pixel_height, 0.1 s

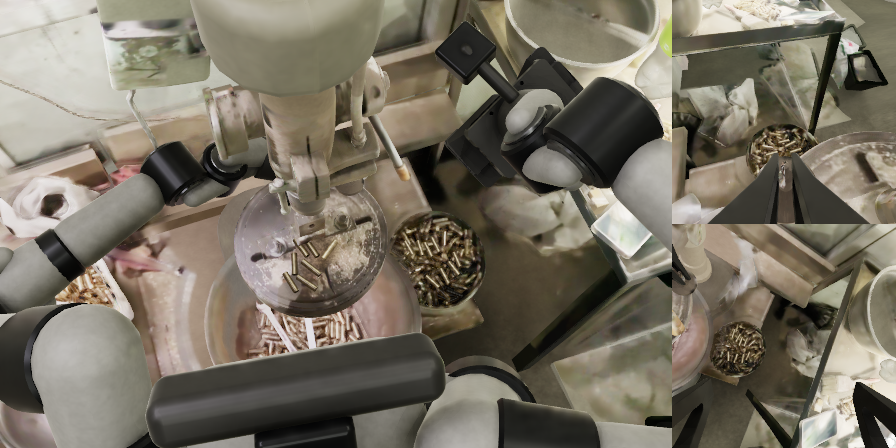R 174 584 404, -10 80 59, 70 -37 61, 89. L 19 788 449, 90 43 6, 8 -2 -100, 8. Camera 1203, 0 91 42, 100 0 0

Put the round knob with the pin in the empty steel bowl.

R494116619500500500499 L350168430502500499492
